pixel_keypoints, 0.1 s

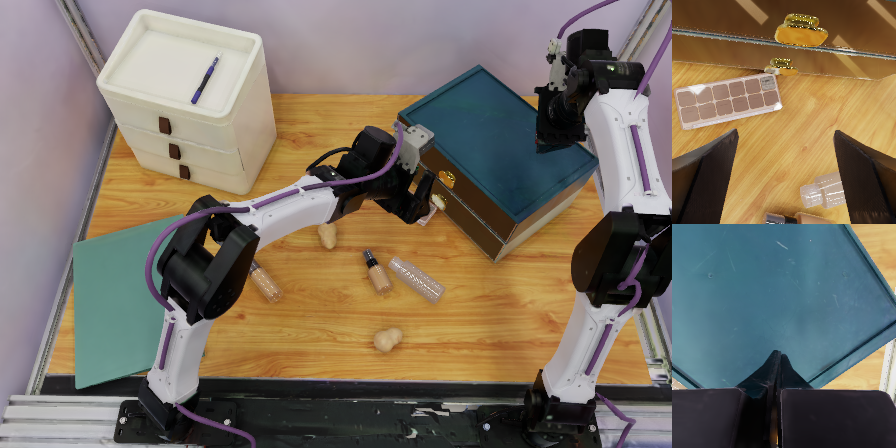R 372 -143 945, 3 4 100, 100 6 -3, 0. L 146 -51 999, 72 -8 69, 61 55 -57, 74. Camera 960, 0 -51 -86

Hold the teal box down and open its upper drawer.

R732358497699380497710381497 L538461481596469487564426476
